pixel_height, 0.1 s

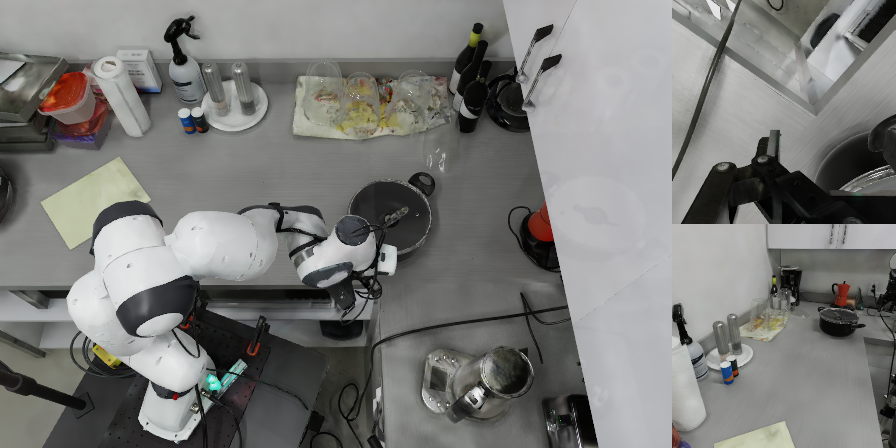R 66 1281 489, 10 99 6, -60 1 80, 75. Camera 1474, 0 89 45, 100 0 0

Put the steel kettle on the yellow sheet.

R374291212503497498499
